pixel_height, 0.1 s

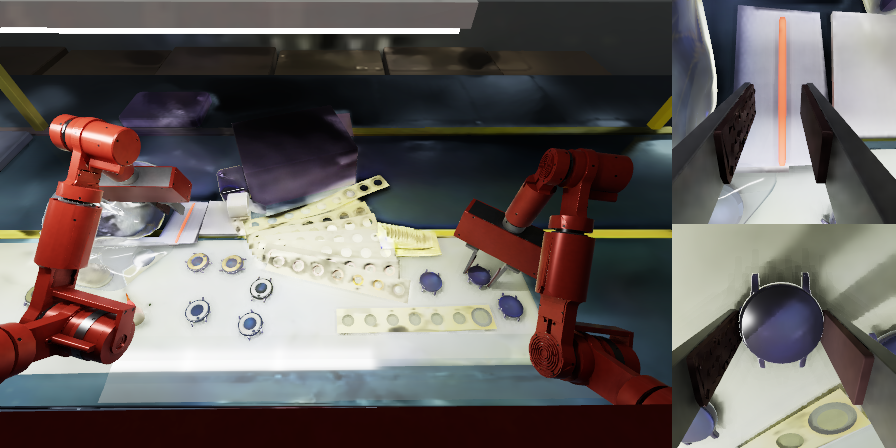R 313 601 354, 0 100 0, 79 0 -61, 48. L -374 553 498, 0 93 36, 100 0 -1, 27. Base. Head 0 50. Camera 617, 0 77 64, 100 0 0

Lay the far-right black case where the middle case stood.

R480275014500500500494 L173209064500500500499 B500500500 E500500
